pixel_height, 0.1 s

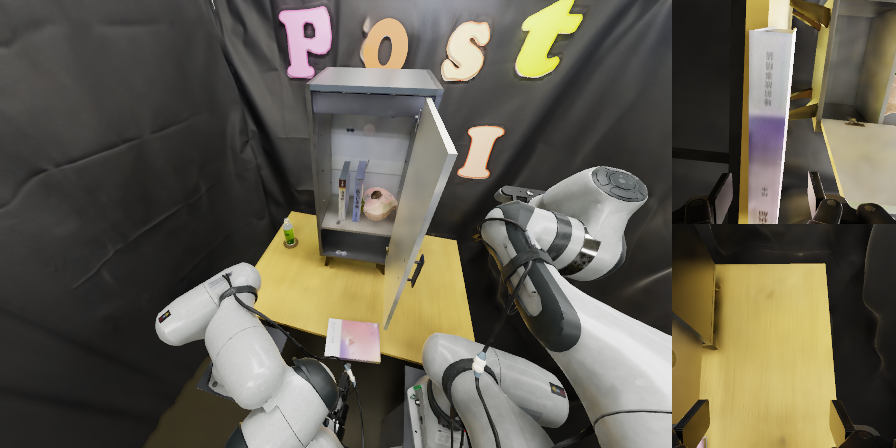R 459 489 438, 12 88 46, 96 1 -27, 89. L 49 1038 245, 35 4 94, -7 -99 7, 60. Camera 1061, 0 69 73, 100 0 0

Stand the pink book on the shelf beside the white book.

L349369015508501508499
